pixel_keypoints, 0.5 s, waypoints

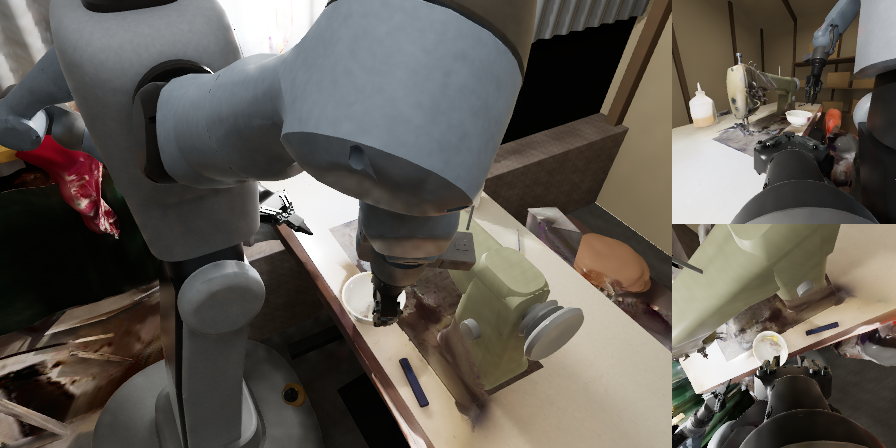R 68 144 822, -7 51 86, -2 86 -51, 39. L -55 17 1016, 78 53 -32, -61 53 -59, 0. Camera 754, 0 -74 -67

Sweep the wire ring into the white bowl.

R554579484542599487543654484 L430466500470516500476508500
